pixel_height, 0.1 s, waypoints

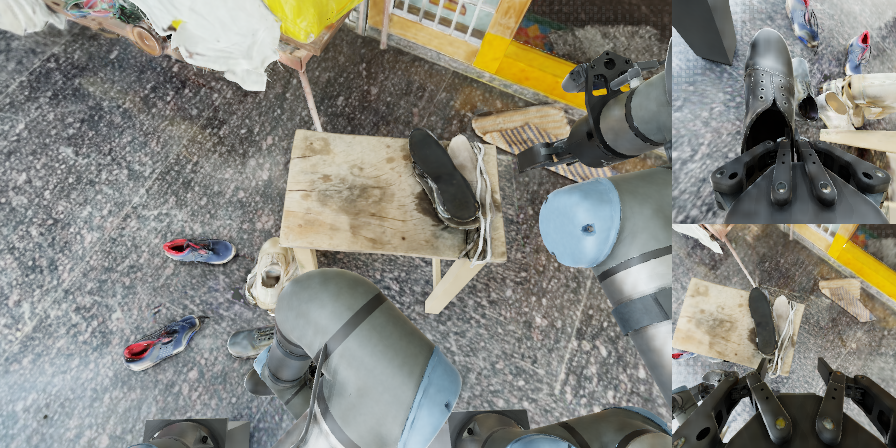R 348 551 339, -5 96 29, 98 0 17, 77. L -56 1106 63, -42 88 23, -13 -31 94, 7. Camera 1292, 1 92 39, 100 -1 0

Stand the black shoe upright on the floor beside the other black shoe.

R544164741500500500501 L308365169498497501493
